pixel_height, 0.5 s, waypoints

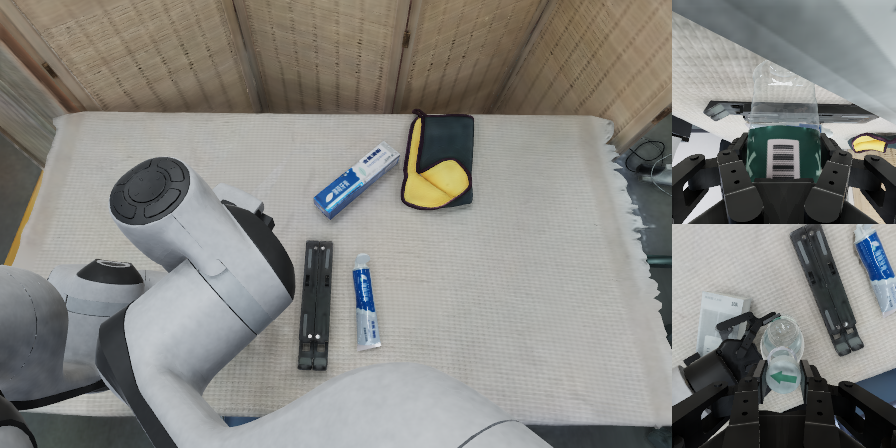R -164 622 160, -2 100 1, 89 2 -45, 28. L -172 787 163, 85 53 2, -3 0 100, 57. Camera 864, -1 92 39, 100 1 0

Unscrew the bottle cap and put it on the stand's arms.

R235282256499472498472 L254305077500500500460
